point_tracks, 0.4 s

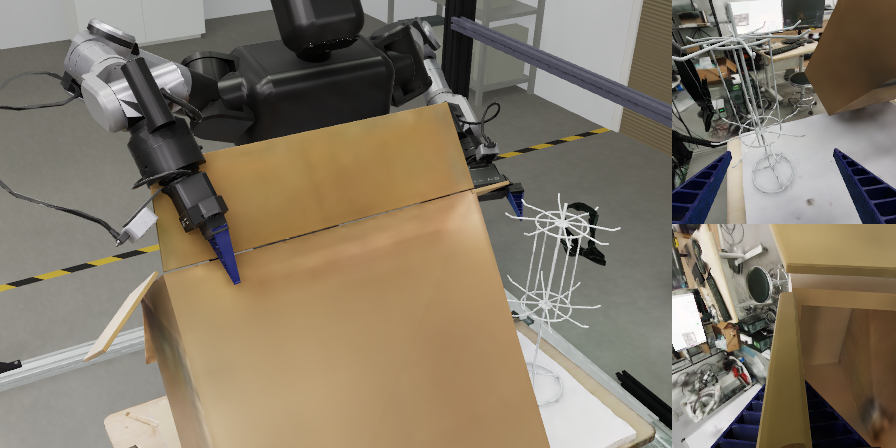R -145 77 1134, 41 91 -6, -40 24 89, 20. L 345 -10 1756, 21 69 -70, -98 12 -17, 103. Camera 1223, 0 -86 -50
0: (196.9, 200.4, 1.141)
1: (235.6, 276.8, 1.116)
2: (227.2, 281.9, 1.152)
10: (478.7, 182.6, 1.839)
11: (469.6, 222.7, 1.745)
12: (524.0, 215.7, 1.766)

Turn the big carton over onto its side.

0: (152.2, 206.3, 1.209)
1: (204.3, 266.8, 1.185)
2: (198.3, 274.7, 1.220)
